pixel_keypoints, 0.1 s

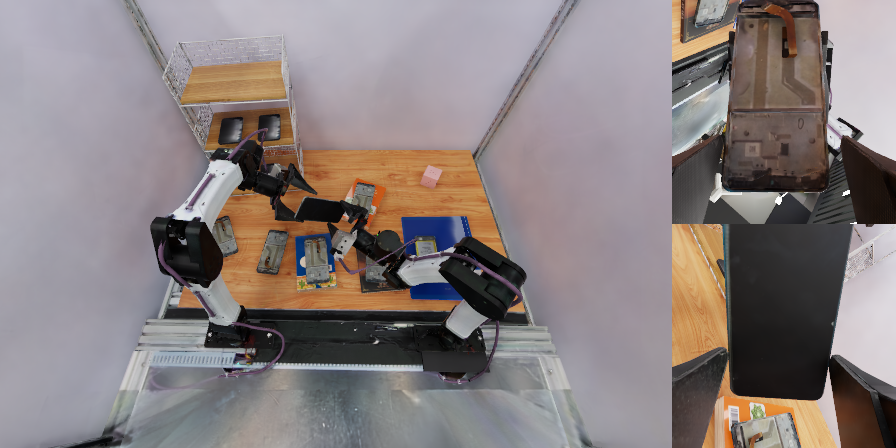R 2 -26 790, -80 -56 22, 44 -79 -43, 76. L -84 -53 738, 87 29 40, 46 -78 -42, 84. Camera 864, -1 -51 -86

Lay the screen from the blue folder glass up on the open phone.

R535523495496503491508470500 L427447507477444505460493510
